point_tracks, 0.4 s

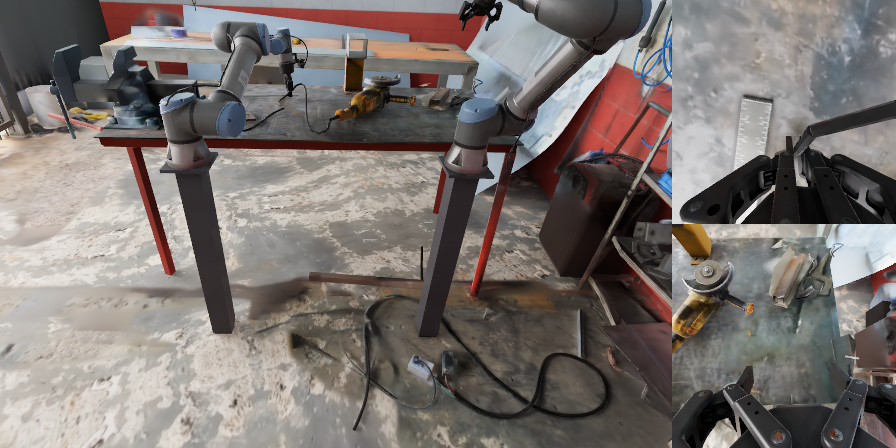R 538 -758 1470, -2 47 88, 100 1 2, 88. L -250 -706 2051, 6 81 58, 29 54 -79, 10. Camera 1493, 2 -82 -57
0: (485.2, -1.0, 1.364)
1: (460.2, 29.5, 1.469)
2: (487.6, 30.0, 1.470)
10: (287.1, 71.3, 1.981)
11: (290.6, 95.1, 2.039)
12: (289.5, 93.6, 2.063)

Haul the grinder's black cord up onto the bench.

10: (286.9, 67.5, 1.971)
11: (291.5, 93.2, 2.002)
12: (288.2, 88.6, 2.078)
